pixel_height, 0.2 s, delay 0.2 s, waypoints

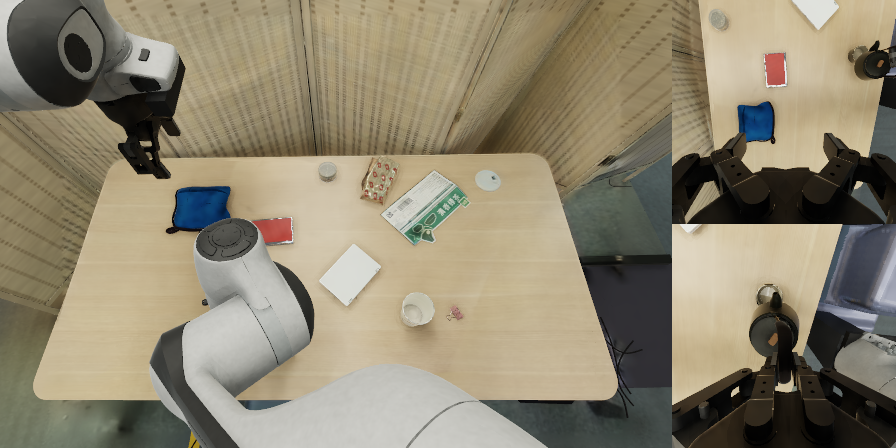R -181 664 82, -15 97 -21, 21 -17 -96, 14. L -297 460 359, 0 100 -1, 3 -1 -100, 85. Camera 872, -2 90 43, 100 2 0

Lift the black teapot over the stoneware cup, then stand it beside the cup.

R247336206499499500486 L169153412500500500501
